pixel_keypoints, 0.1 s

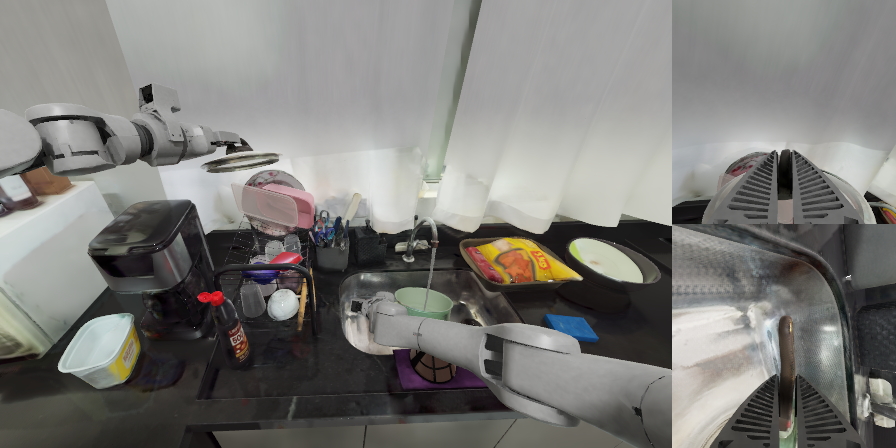R 154 282 972, 10 16 98, 15 -98 14, 21. L -257 -207 670, 29 -28 92, 94 -12 -33, 16. Base. Camera 894, -1 -84 -54

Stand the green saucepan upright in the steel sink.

R545631497543628499543619496 L360375500400374504394377496 B500500500
